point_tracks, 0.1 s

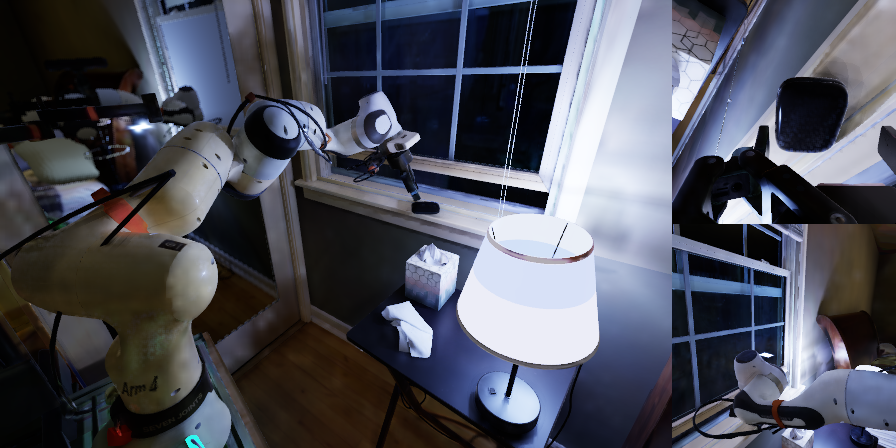R 263 -96 1081, 48 80 35, 14 -47 87, 81. Camera 686, -7 -88 -46
0: (401.4, 162.6, 1.039)
1: (417.6, 200.9, 1.037)
2: (415.5, 188.8, 1.125)

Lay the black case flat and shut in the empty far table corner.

0: (401.5, 164.4, 1.041)
1: (416.9, 202.9, 1.038)
2: (416.3, 190.6, 1.125)
